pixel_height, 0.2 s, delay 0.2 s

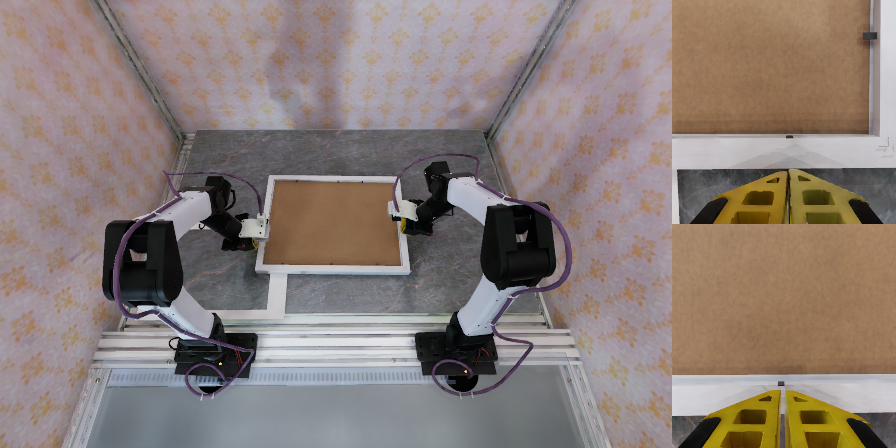R 204 800 434, -42 91 2, 4 0 100, 0. L -234 802 384, 41 91 -2, -2 -1 -100, 0. Camera 852, 0 87 49, 100 0 0

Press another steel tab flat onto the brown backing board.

R405230048499500500500 L259245046501498500500
